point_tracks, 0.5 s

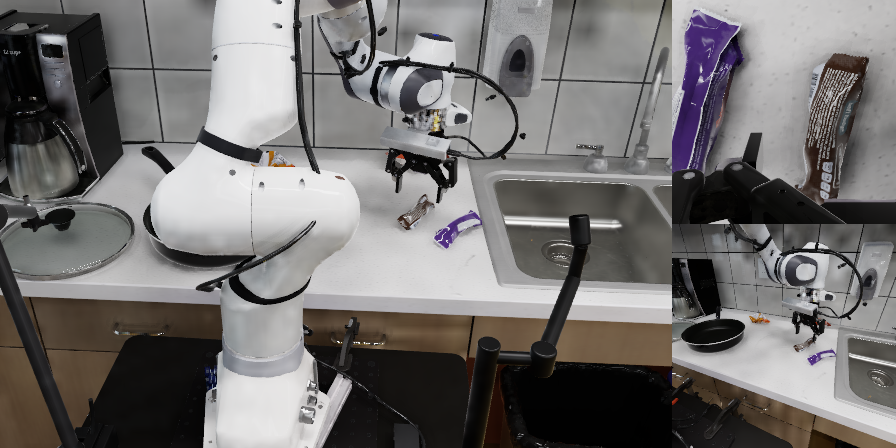R 176 -58 1436, -3 85 52, -90 -24 35, 87. Camera 950, 1 -85 -52
0: (423.7, 145.5, 1.374)
1: (442.6, 202.8, 1.417)
2: (394.9, 191.3, 1.455)

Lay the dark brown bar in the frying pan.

0: (425.7, 145.4, 1.385)
1: (445.2, 202.2, 1.427)
2: (398.0, 191.1, 1.467)
